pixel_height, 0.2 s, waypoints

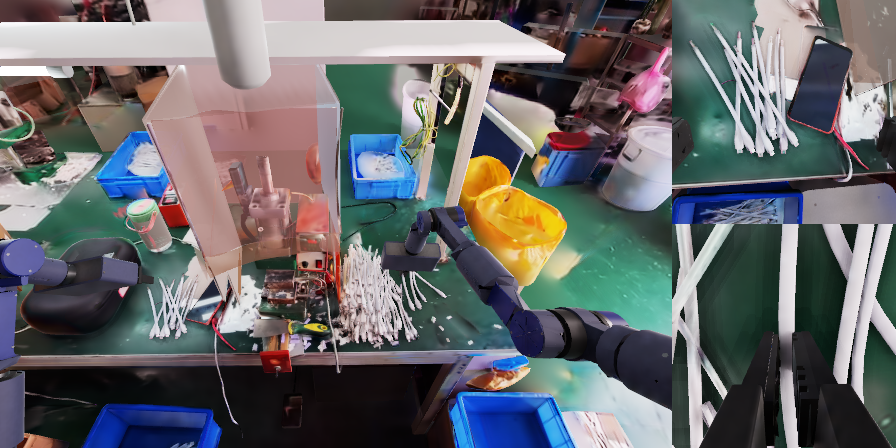R 205 770 626, 1 97 25, 100 1 -5, 5. L -468 591 450, 20 84 50, 97 -24 3, 82. Base. Camera 793, 0 67 74, 100 0 0

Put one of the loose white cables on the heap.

R406269041500500499495 L131284201
